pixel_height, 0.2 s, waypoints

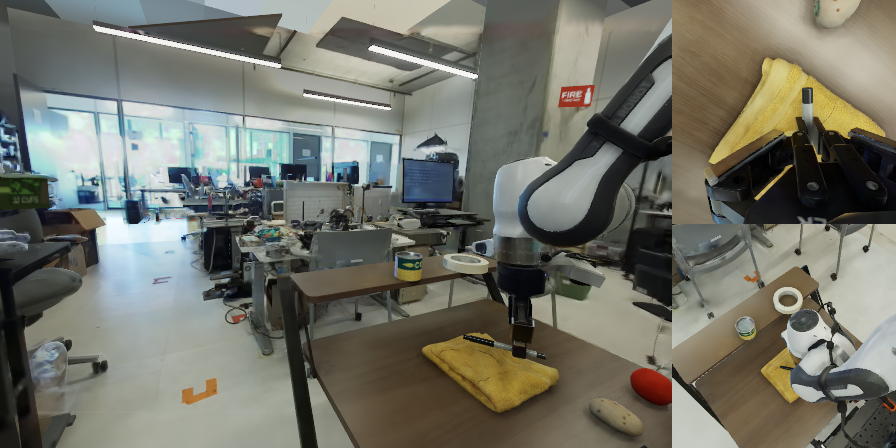R 352 306 468, 8 99 -8, -50 -3 -86, 11. Camera 368, 1 17 99, 100 -3 0

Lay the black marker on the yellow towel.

R507352048504499501489
